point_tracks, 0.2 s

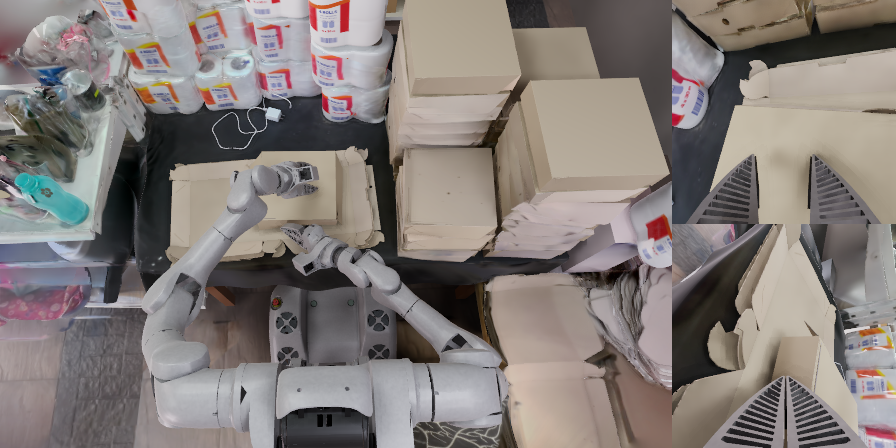R -154 13 1383, -68 -31 66, -24 -76 -60, 0. L -75 -140 1393, 37 -11 92, 19 98 4, 55. Camera 1359, -1 -36 -93
0: (310.8, 241.4, 1.304)
1: (286.5, 230.7, 1.389)
2: (284.4, 225.7, 1.377)
10: (293.6, 179.4, 1.283)
11: (313.9, 190.5, 1.395)
12: (309.2, 166.5, 1.392)

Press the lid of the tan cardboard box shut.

0: (321.7, 248.2, 1.294)
1: (297.6, 236.3, 1.382)
2: (295.8, 231.2, 1.370)
10: (285.1, 177.2, 1.271)
11: (306.5, 188.9, 1.383)
12: (302.1, 164.1, 1.379)
